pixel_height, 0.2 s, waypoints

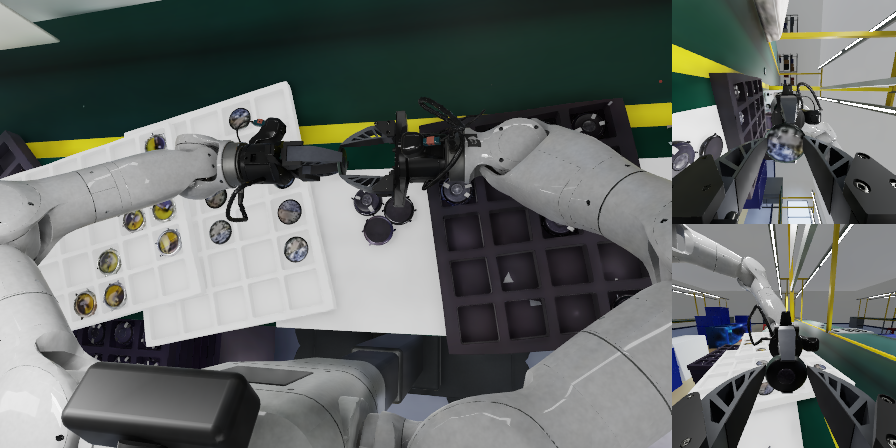R -175 705 224, -100 -1 5, 5 1 100, 49. L -192 705 226, 100 1 -4, 1 -100 0, 49. Camera 865, -26 95 17, 96 27 0

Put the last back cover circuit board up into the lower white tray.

R349162160500500499518 L338161160500500500487
